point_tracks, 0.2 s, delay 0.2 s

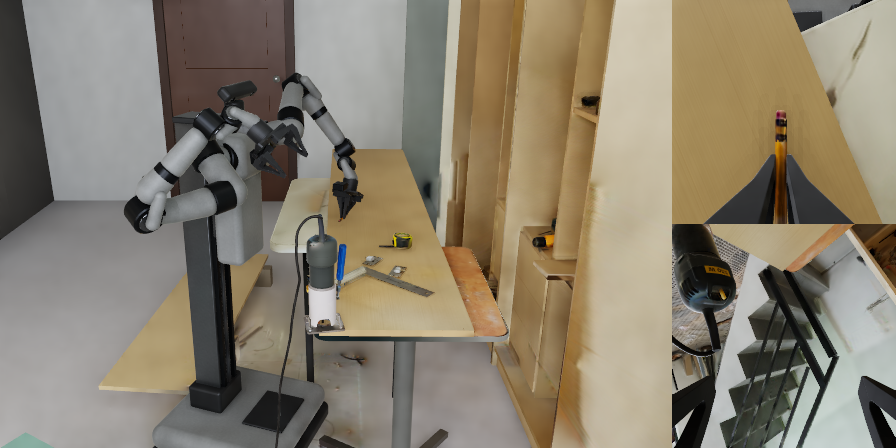R -109 -154 1585, 73 68 1, 57 -62 54, 89. L 26 -30 2253, -21 97 -9, -91 -16 37, 7. Camera 795, 0 -94 -34
0: (258.4, 131.0, 1.584)
1: (279.9, 175.7, 1.556)
2: (305.9, 151.2, 1.615)
10: (350.1, 183.5, 2.264)
11: (339.7, 215.1, 2.258)
12: (346.5, 216.2, 2.248)

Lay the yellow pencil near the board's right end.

10: (361.7, 188.4, 2.143)
11: (350.2, 221.5, 2.139)
12: (355.3, 222.6, 2.130)
